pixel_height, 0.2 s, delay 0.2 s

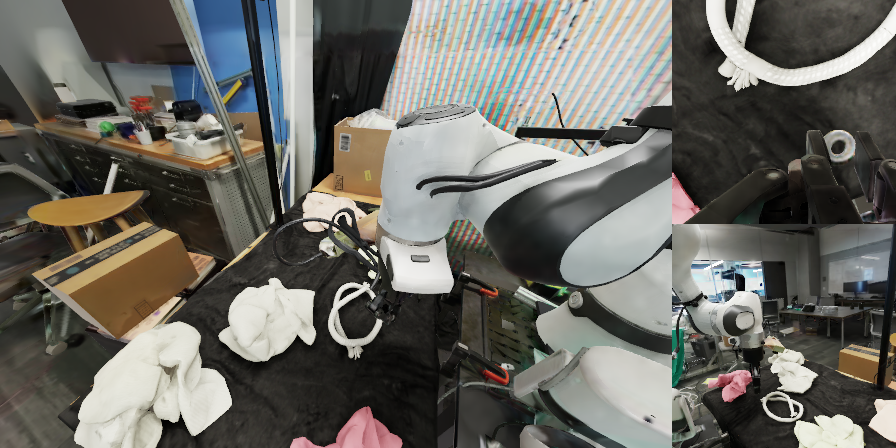R 116 368 234, 7 100 -1, 74 -4 67, 16. Camera 481, 2 57 82, 100 -3 0

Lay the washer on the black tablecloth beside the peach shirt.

R363289103503529499484
